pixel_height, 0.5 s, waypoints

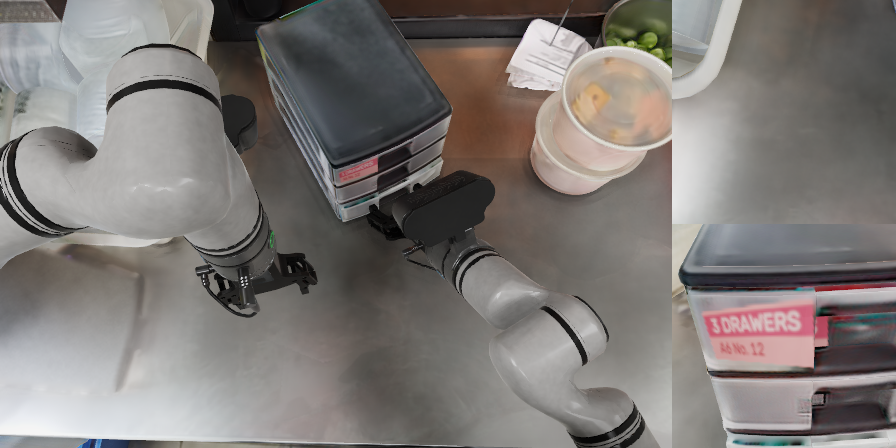R 46 685 293, -35 65 68, 90 2 44, 62. L -100 561 140, 0 100 0, 97 0 23, 61. Camera 713, -5 93 36, 100 5 0

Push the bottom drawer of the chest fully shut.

R403203035501499499501 L271290153500500500501
